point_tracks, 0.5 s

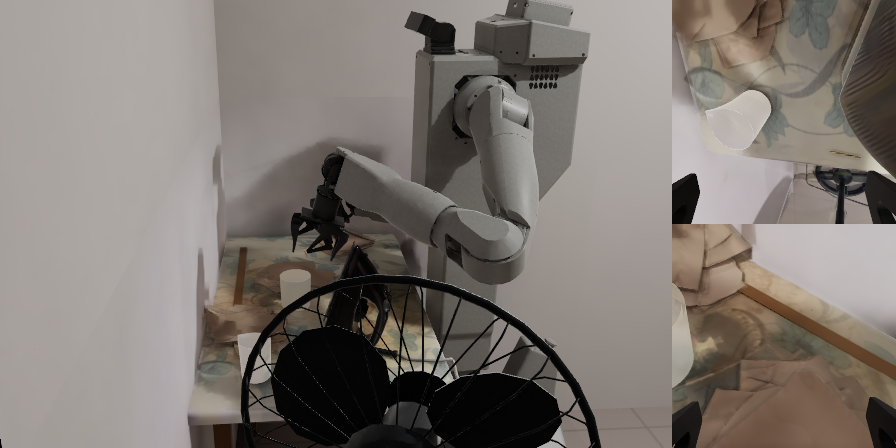R -100 53 2062, -80 57 -21, -53 -49 69, 89. L -53 65 1612, -26 92 31, 97 24 10, 89. Camera 893, 0 -94 -34
0: (334.4, 218.9, 2.087)
1: (311.9, 250.9, 2.025)
2: (293.8, 232.3, 2.100)
10: (326.4, 204.4, 1.576)
11: (335.7, 257.0, 1.618)
12: (290.9, 246.0, 1.607)

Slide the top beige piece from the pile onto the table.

0: (335.1, 223.7, 2.096)
1: (329.8, 265.3, 2.057)
2: (300.2, 249.0, 2.095)
